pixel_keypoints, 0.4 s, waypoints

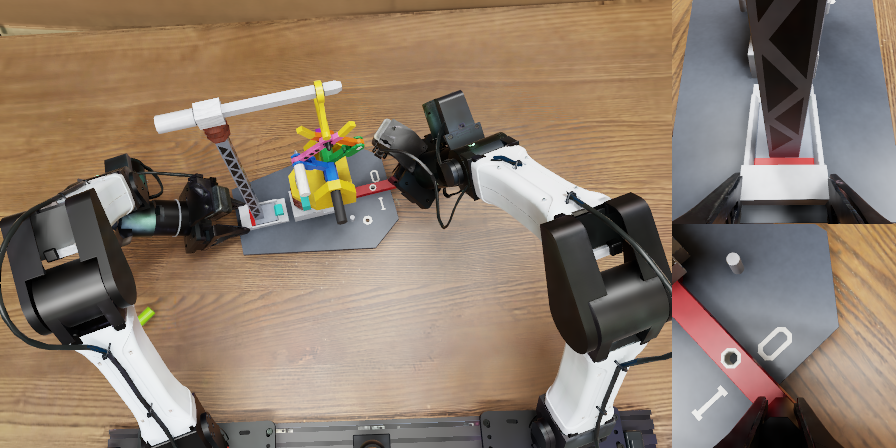R 102 -77 935, -43 4 90, 51 -81 28, 15. L -162 -10 939, 86 -1 52, 21 92 -33, 42. Camera 900, -4 -33 -94

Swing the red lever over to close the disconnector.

R626423498580440503587427498 L349470504422481502421464487
